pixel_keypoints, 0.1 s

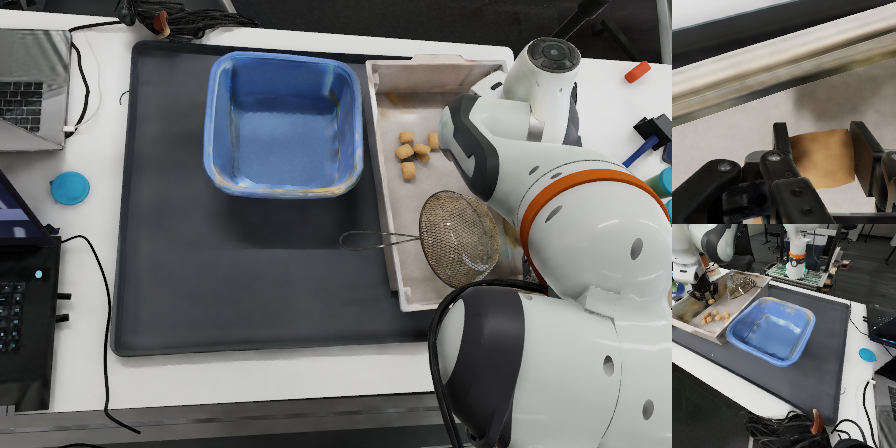R 318 -127 921, 9 30 95, -21 94 -27, 35. Camera 855, 16 -23 -96

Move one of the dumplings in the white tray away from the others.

R667376507655401505651432507
